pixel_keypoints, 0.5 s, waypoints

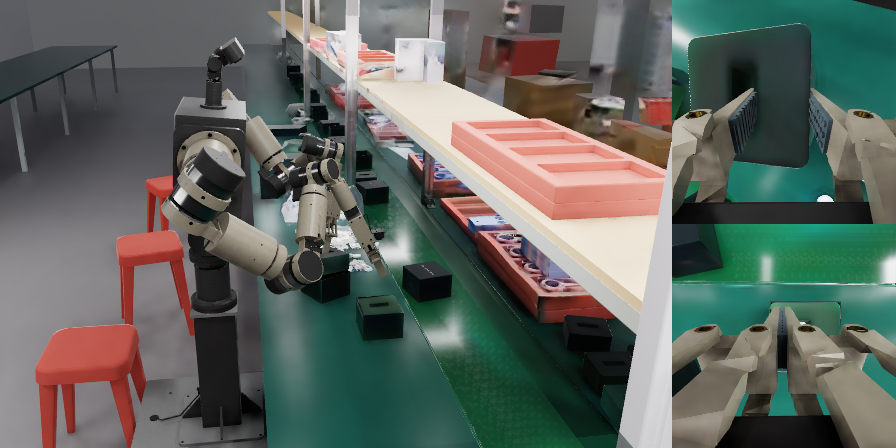R 121 123 1709, 43 82 37, 14 34 -93, 0. L -46 82 1927, -16 97 -18, -60 5 80, 38. Camera 858, 0 -94 -34

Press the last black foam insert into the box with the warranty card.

R526514500544566502546572498 L491484500483542494486542510
